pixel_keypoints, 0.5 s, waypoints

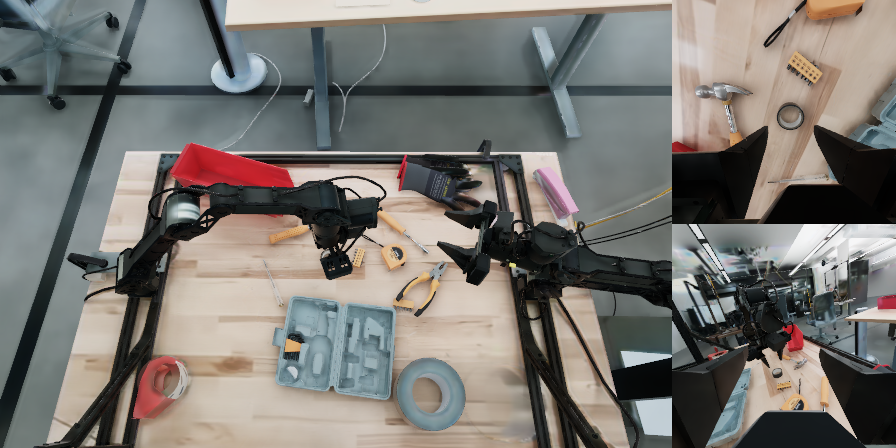R 227 12 883, -94 -32 11, 32 -72 61, 80. L -19 62 1024, 2 42 91, 31 86 -41, 57. Camera 1014, -2 -43 -90

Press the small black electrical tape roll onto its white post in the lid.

R667537500 L491511512498561512488523509
